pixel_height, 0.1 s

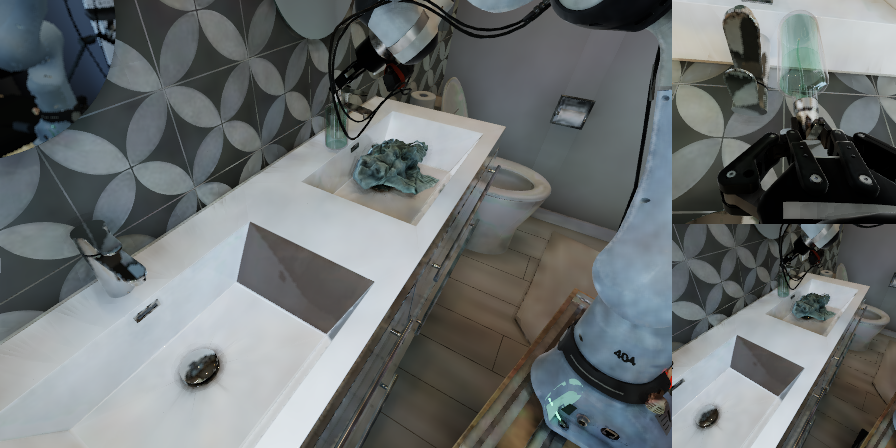R 3 337 958, -62 70 34, -48 1 -88, 29. Camera 647, 0 65 76, 100 0 0

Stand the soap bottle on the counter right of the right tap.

R337081330499500501471
